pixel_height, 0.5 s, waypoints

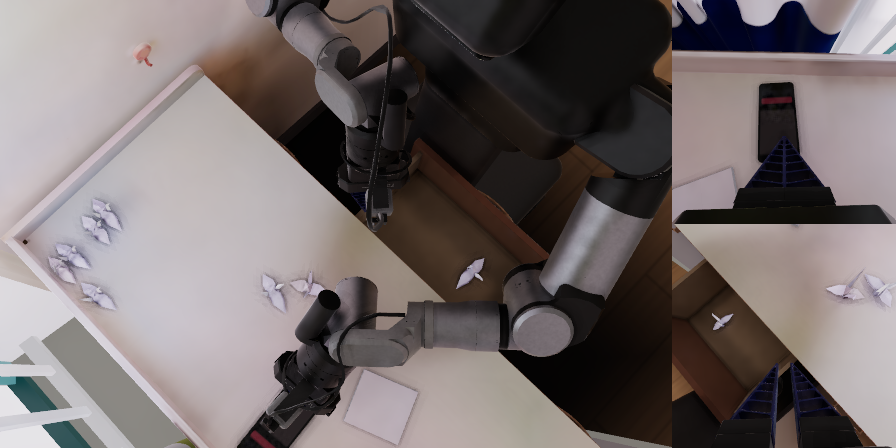R 64 1189 292, 5 89 -46, -100 1 -9, 19. L -84 1200 -62, -42 77 -48, -75 0 66, 0. Camera 1250, 0 98 21, 100 0 0

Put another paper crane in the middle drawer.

R363204066500507501501 L290409049500495501500
